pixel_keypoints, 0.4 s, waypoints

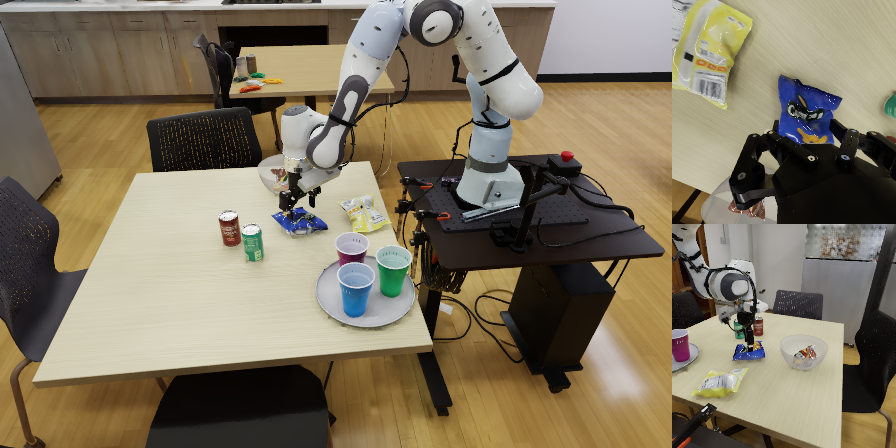R -109 -35 1400, 0 79 61, -71 44 -56, 87. Camera 859, 0 -80 -60

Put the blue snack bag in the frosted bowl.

R461443509475482508450502507
